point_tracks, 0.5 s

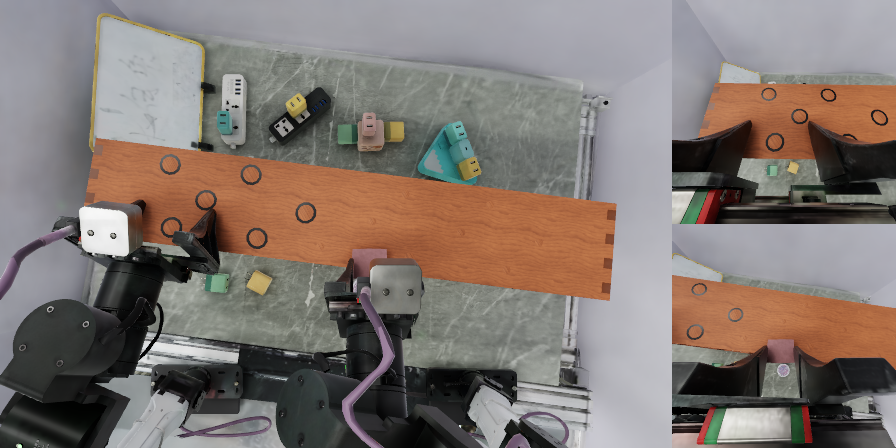R 43 52 453, 2 -85 52, 100 -1 -6, 44. L -210 -16 467, 10 -91 41, 99 11 0, 91. Camera 853, 1 -7 -100
0: (373.3, 367.0, 0.390)
1: (344.6, 265.6, 0.455)
2: (395.8, 265.3, 0.451)
10: (142.8, 304.4, 0.417)
11: (215.8, 216.5, 0.467)
12: (129.9, 206.7, 0.467)

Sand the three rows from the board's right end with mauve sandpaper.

0: (379.0, 374.5, 0.377)
1: (353.4, 268.0, 0.438)
2: (393.9, 268.3, 0.438)
10: (149.0, 306.4, 0.435)
11: (220.4, 225.3, 0.495)
12: (138.3, 215.6, 0.493)
